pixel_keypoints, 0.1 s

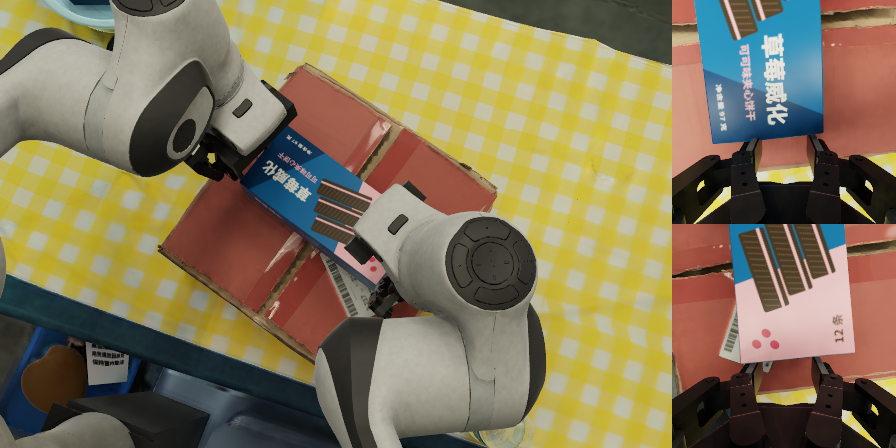R 81 55 852, -10 8 99, 68 -72 13, 45. L -110 -86 896, 13 34 93, -67 72 -17, 41. Camera 1102, 0 -20 -98

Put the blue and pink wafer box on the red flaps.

R592584505547618502585554505 L379314495392411496426359495
